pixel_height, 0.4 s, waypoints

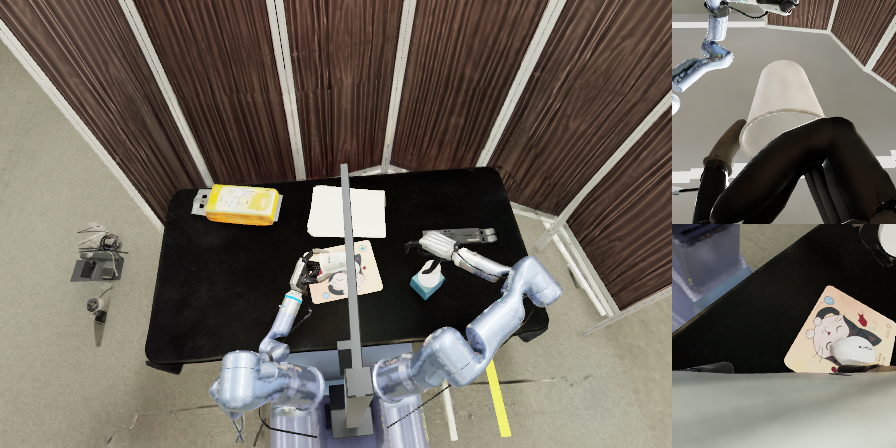R 229 1174 531, -65 68 -34, -63 -23 74, 75, tips -21 81 132, -33 142 142, -31 78 86, -48 80 77, -59 83 58. L -54 1162 519, 80 -59 11, -12 1 99, 66, tips 10 87 126, 27 145 142, 27 83 82, 38 88 64, 54 84 56. Camera 1374, -2 87 50, 100 2 0

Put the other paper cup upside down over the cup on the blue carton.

R376259229482514552507t500501500i500499500 L327264213500500500497t500499501i500501500
